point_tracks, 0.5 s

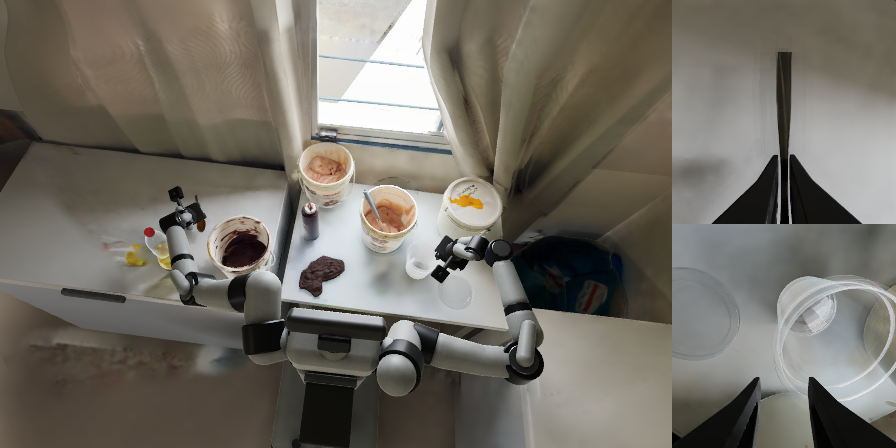R 347 119 1273, -14 37 92, -78 -61 12, 30. L -512 -46 1457, 4 -21 98, 90 -43 -13, 7. Camera 1346, 2 -46 -89
0: (458.6, 249.2, 1.163)
1: (449.0, 265.4, 1.270)
2: (436.4, 255.8, 1.276)
10: (185.3, 218.2, 1.340)
11: (201.6, 210.2, 1.456)
12: (195.5, 213.3, 1.459)

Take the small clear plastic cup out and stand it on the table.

0: (458.6, 249.1, 1.163)
1: (448.9, 265.3, 1.270)
2: (436.5, 255.9, 1.276)
10: (186.9, 219.6, 1.358)
11: (202.3, 211.4, 1.473)
12: (197.8, 213.7, 1.476)
